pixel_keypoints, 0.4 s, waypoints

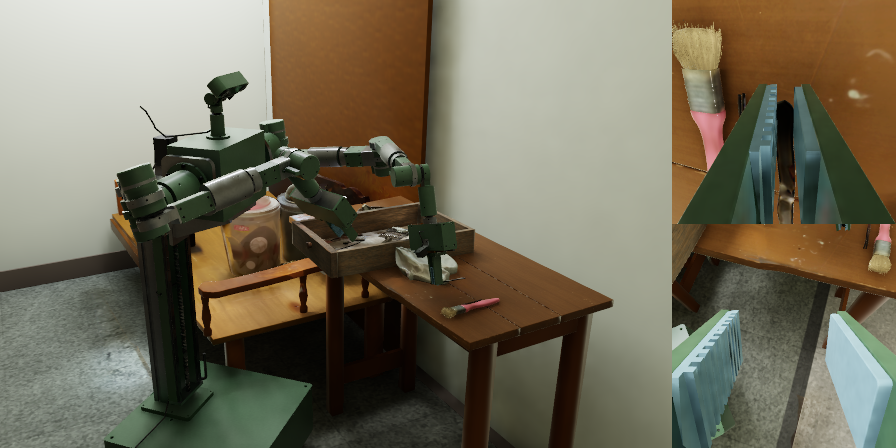R 24 22 1600, 47 57 68, 69 25 -68, 39. L 268 147 1755, 12 99 3, -46 3 89, 8. Camera 804, 0 -94 -34

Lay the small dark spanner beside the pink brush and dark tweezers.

R486470500502510498517517502 L603526495609592492613593496
